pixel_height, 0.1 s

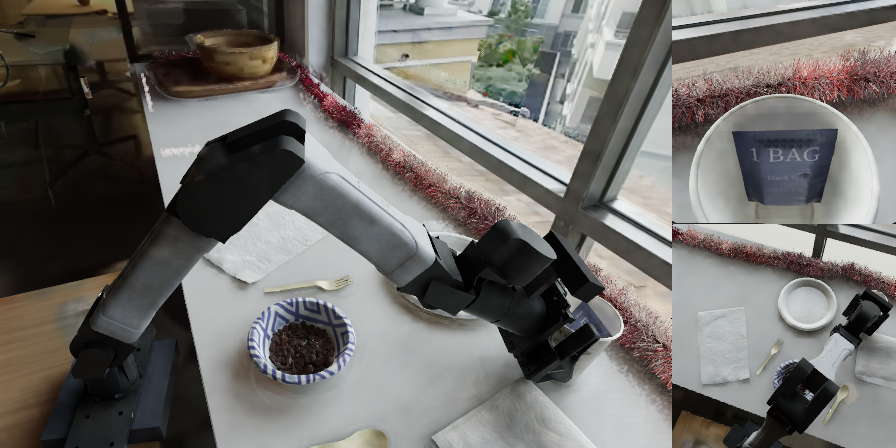R 317 475 375, 88 47 4, 4 1 -100, 73. Camera 507, 2 58 82, 100 -4 0

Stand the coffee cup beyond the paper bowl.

R552355028500500501501
